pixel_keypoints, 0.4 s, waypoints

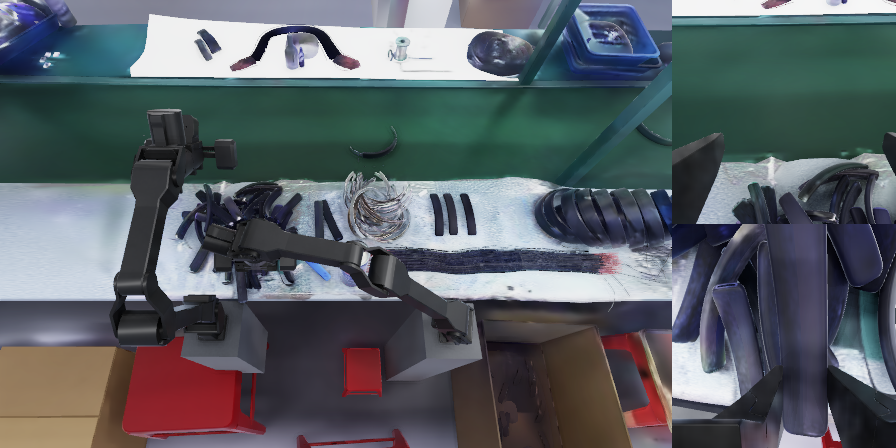R -201 98 929, -19 23 95, 98 0 20, 21. L -309 -178 853, -1 -41 91, 100 1 2, 86. Camera 963, 2 -45 -89

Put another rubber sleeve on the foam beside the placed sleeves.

R420547493414557495427557493 L349405500391386500345385500
